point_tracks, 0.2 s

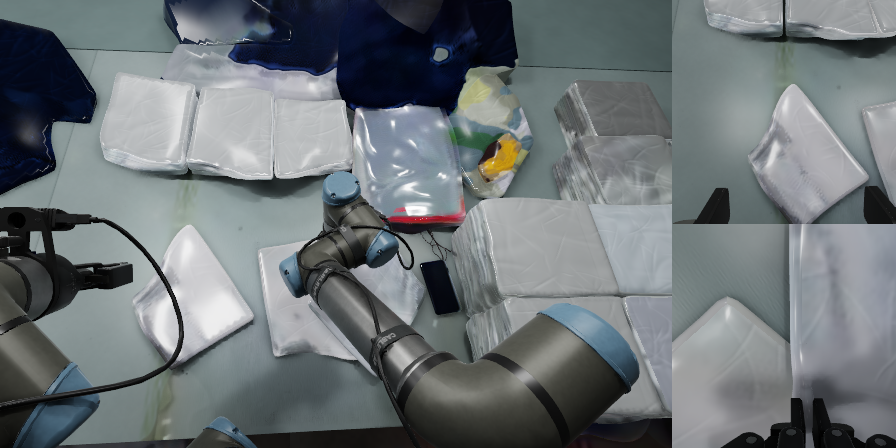R 14 95 1049, 3 53 85, 84 44 -31, 9. L -371 69 622, -10 -3 99, 100 -1 10, 87. Camera 1051, 9 -45 -89
0: (340.3, 237.5, 0.947)
1: (336.5, 258.0, 1.053)
2: (346.1, 263.3, 1.044)
10: (46.7, 282.6, 0.503)
11: (131.0, 268.5, 0.627)
12: (57.4, 270.0, 0.617)

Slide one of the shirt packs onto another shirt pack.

0: (313.4, 249.9, 0.915)
1: (314.1, 269.8, 1.021)
2: (321.7, 271.5, 1.017)
